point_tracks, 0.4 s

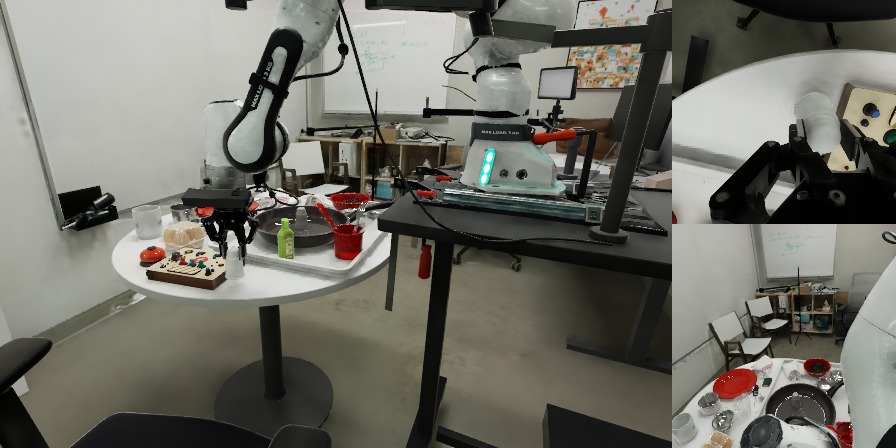R -242 71 857, -2 95 32, -99 -5 10, 37. Camera 430, 0 -95 -33
0: (229.9, 205.2, 0.818)
1: (245.5, 254.8, 0.854)
2: (222.2, 253.4, 0.859)

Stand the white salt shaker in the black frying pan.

0: (229.9, 166.3, 0.803)
1: (239.2, 217.8, 0.842)
2: (230.8, 217.6, 0.844)
